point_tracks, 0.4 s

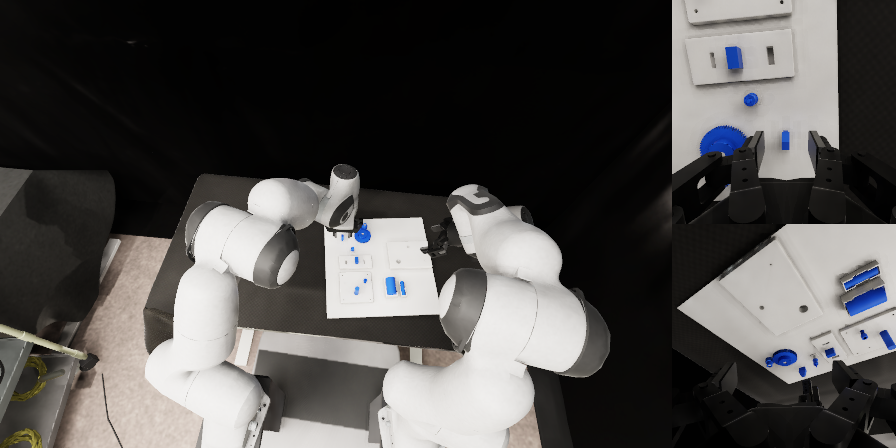R 297 50 1126, -51 18 84, -51 72 -47, 85. L 23 34 1251, -1 55 83, -100 -3 1, 40. Camera 1156, 2 -53 -85
0: (458.7, 233.5, 1.025)
1: (434.8, 227.6, 1.150)
2: (422.2, 251.9, 1.101)
10: (343.4, 214.2, 1.151)
11: (334.2, 233.3, 1.252)
12: (350.9, 233.8, 1.251)

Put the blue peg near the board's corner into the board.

0: (458.8, 233.5, 1.025)
1: (434.9, 227.6, 1.150)
2: (422.2, 251.9, 1.101)
10: (344.4, 212.9, 1.168)
11: (334.9, 230.9, 1.270)
12: (351.4, 231.8, 1.269)
